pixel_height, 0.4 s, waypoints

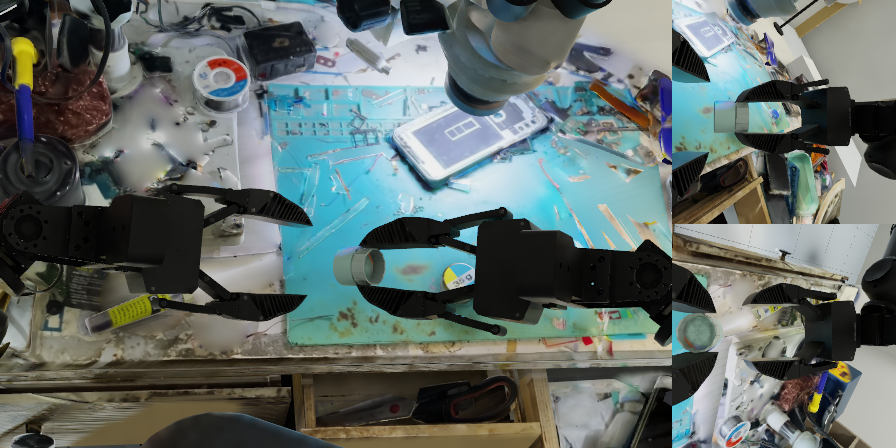R 140 766 442, -86 45 23, 1 -43 90, 32. L 74 771 447, 95 29 13, -2 44 -90, 58. Camera 872, 12 84 53, 99 -14 0

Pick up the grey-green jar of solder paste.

R375266107500500500468 L345267085499499499499
